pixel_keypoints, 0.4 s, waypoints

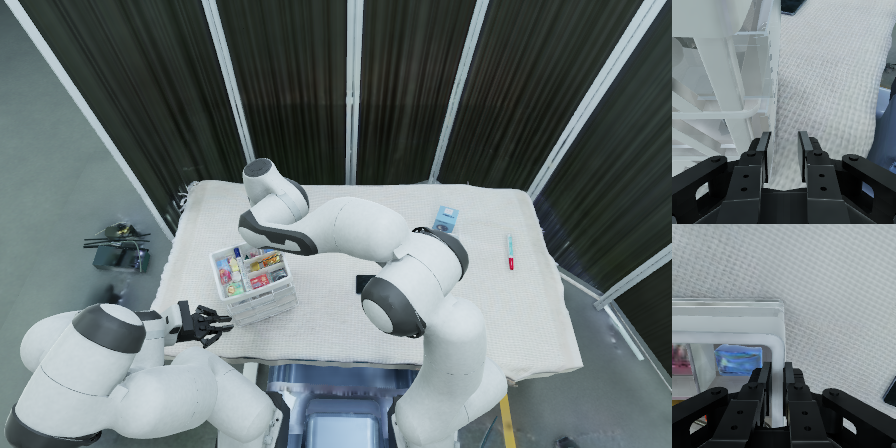R -177 51 1180, 3 56 82, 93 -31 18, 8. L -336 305 1177, 77 6 63, 37 76 -53, 20. Camera 1243, -2 -56 -83

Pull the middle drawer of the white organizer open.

R436491500439526501445524499 L350650504391653503388636503
